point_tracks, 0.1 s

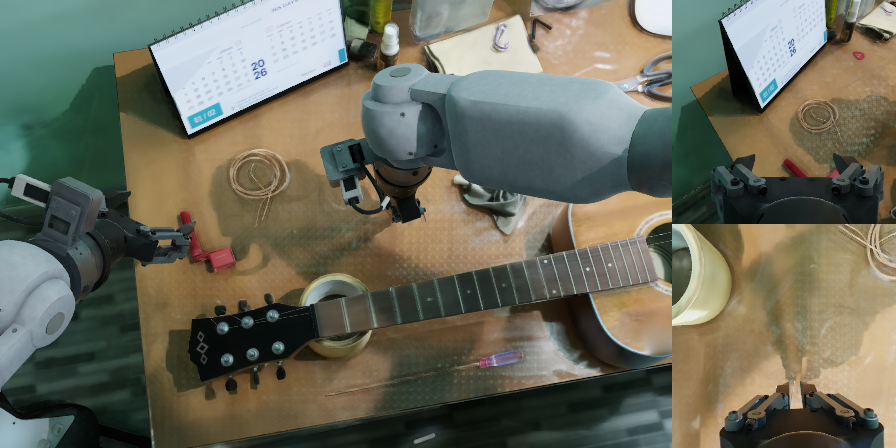R 76 -13 1143, 0 32 95, -31 -90 30, 13. L -210 -17 1025, 26 -27 92, 90 41 -14, 89. Camera 1092, 0 -32 -95
0: (398.9, 181.5, 1.029)
1: (397.2, 225.2, 1.138)
2: (389.0, 203.4, 1.148)
10: (110.0, 238.6, 0.914)
11: (200.9, 228.2, 1.017)
12: (121.5, 191.3, 1.032)

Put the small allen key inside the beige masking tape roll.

0: (399.0, 183.0, 1.035)
1: (397.3, 226.0, 1.144)
2: (389.5, 205.1, 1.153)
10: (110.0, 238.6, 0.914)
11: (201.2, 228.3, 1.017)
12: (121.2, 191.3, 1.032)
